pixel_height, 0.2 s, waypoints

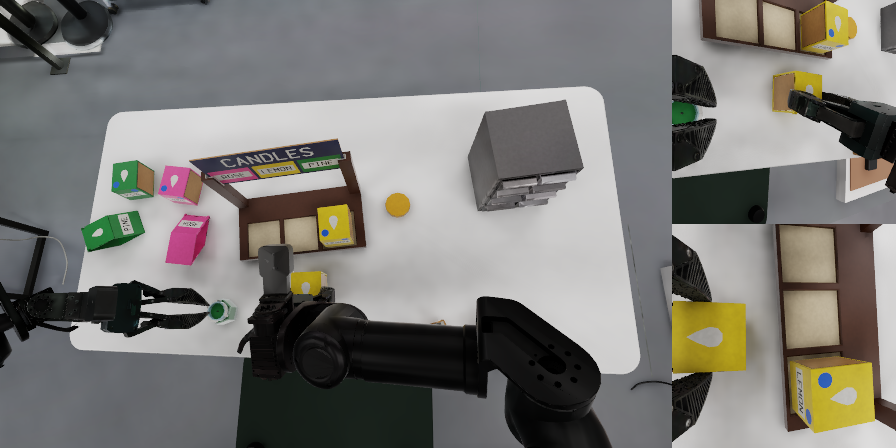R -181 800 67, 0 93 36, 100 0 2, 62. L -368 733 29, 67 74 2, 3 0 -100, 12. Camera 861, -15 96 24, 99 15 0

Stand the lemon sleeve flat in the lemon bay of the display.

R303293085501500500493 L202309128500500500501
